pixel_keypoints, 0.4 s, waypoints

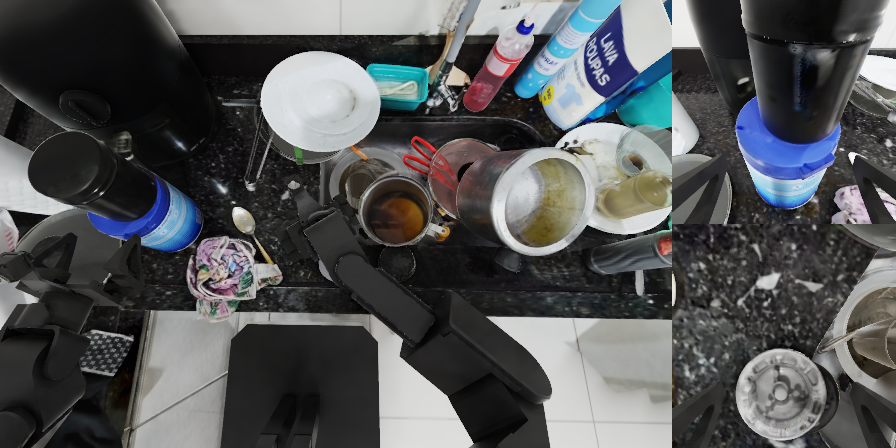R -47 -1 606, -22 -13 97, 85 -51 13, 99. L -362 27 455, 3 -82 57, 100 2 -2, 99. Camera 624, -1 -26 -97

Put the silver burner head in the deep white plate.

R489517528452526523504482523
